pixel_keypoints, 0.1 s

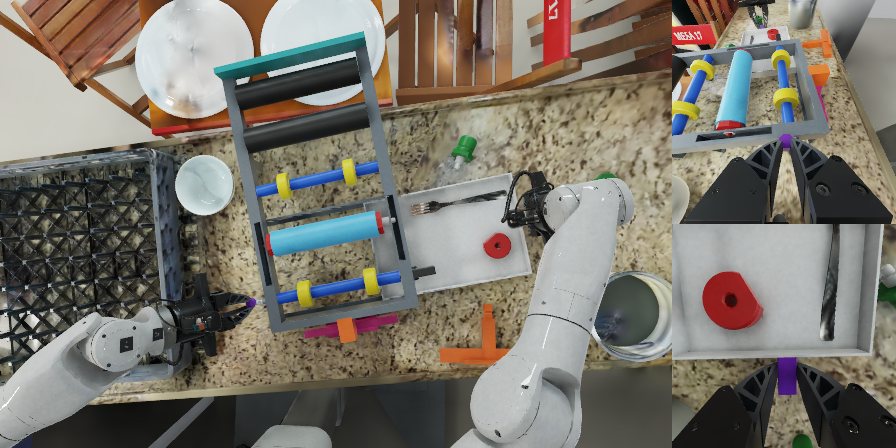R 388 -21 1012, 1 2 100, -20 -98 2, 20. L -169 154 981, 73 -13 68, 13 99 5, 15. Camera 1101, -12 0 -99

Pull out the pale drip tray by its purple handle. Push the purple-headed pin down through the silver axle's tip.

R719480500695492500693476500 L357648508417631500414617503
